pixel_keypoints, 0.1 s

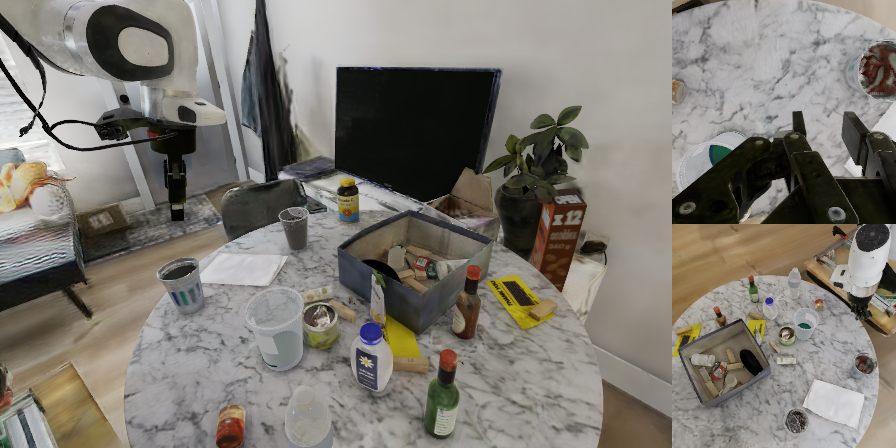R -302 -25 619, -14 91 38, -44 -40 80, 32. Camera 578, -6 -88 -48

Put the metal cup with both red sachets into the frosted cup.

R357403600350494592351480582
